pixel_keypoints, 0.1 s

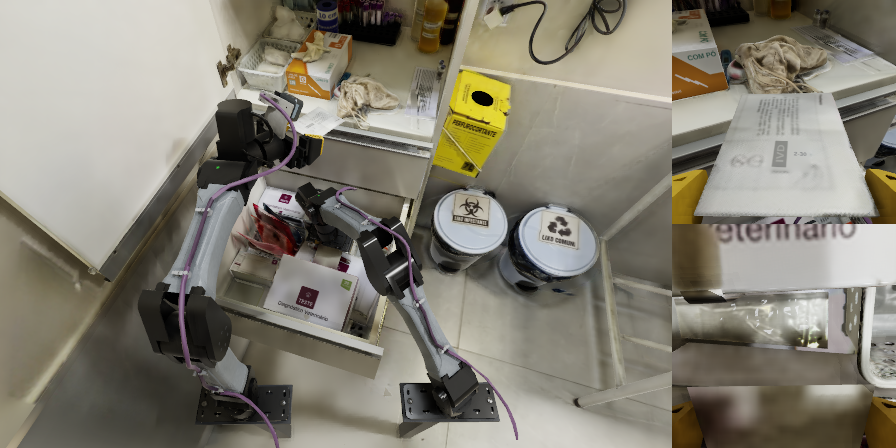R -12 57 1078, 11 41 91, 94 24 -23, 74. L -69 -197 768, 62 -46 64, 77 52 -37, 76. Camera 590, -2 -56 -83

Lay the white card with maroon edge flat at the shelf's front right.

R491504497483522496510533498 L426390500484376501453349498
